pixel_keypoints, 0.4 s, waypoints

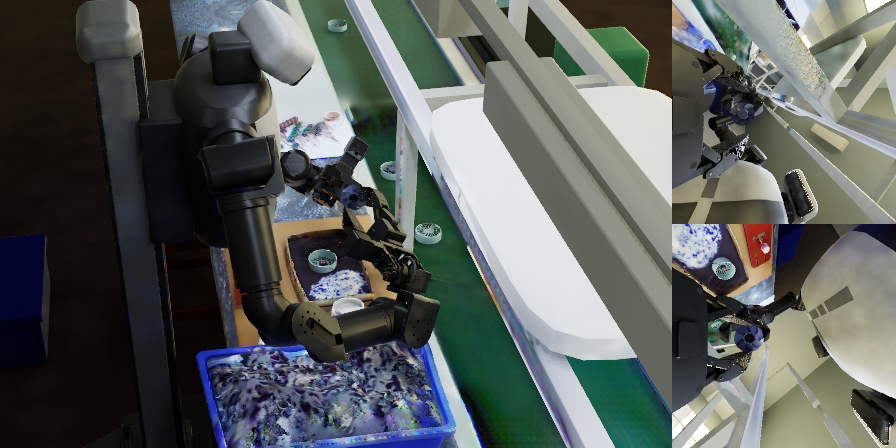R 40 -52 2337, -39 -62 68, 57 -75 -35, 49. L 46 -82 2386, 26 2 -97, -83 -51 -23, 80. Camera 1543, 0 -83 -56

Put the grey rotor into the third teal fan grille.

R546514502514476501531443501 L506445500501424500541463500
